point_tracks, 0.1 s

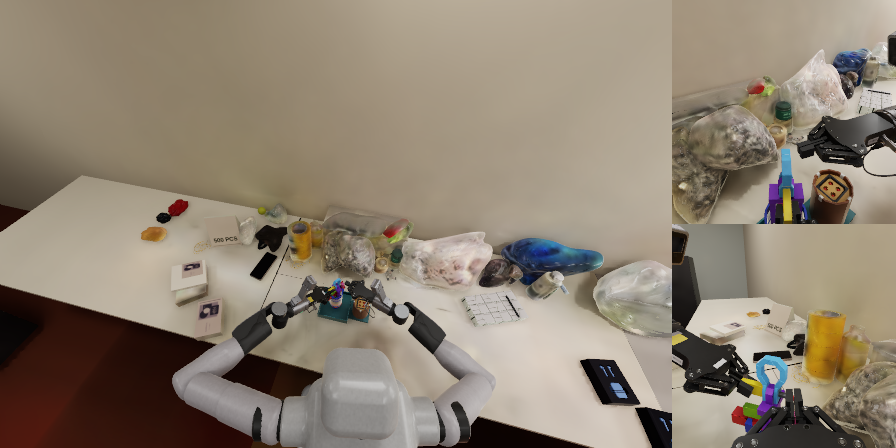R 49 263 1124, -83 -39 40, 56 -62 55, 0. L -25 294 1126, 73 -18 66, 61 60 -51, 9. Camera 1269, 2 -65 -76
0: (371.0, 296.9, 1.076)
1: (345.9, 284.9, 1.119)
2: (348.3, 281.5, 1.130)
10: (308.8, 300.5, 1.046)
11: (332.3, 292.6, 1.118)
12: (328.4, 287.8, 1.133)

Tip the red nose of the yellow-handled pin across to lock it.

0: (370.9, 292.9, 1.081)
1: (345.6, 281.9, 1.123)
2: (347.9, 278.5, 1.135)
10: (308.8, 300.4, 1.047)
11: (331.7, 291.8, 1.121)
12: (329.0, 288.5, 1.131)
